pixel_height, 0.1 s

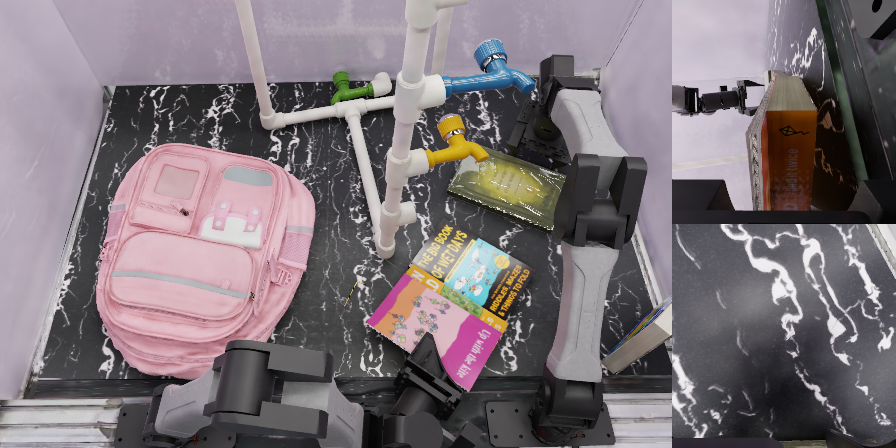R 387 936 697, 19 93 33, 89 -2 -46, 71. L 125 910 300, 57 20 80, -13 98 -15, 30. Camera 953, -2 86 51, 100 3 0

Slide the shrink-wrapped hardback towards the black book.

R540183015480511510501 L429337043499501499470
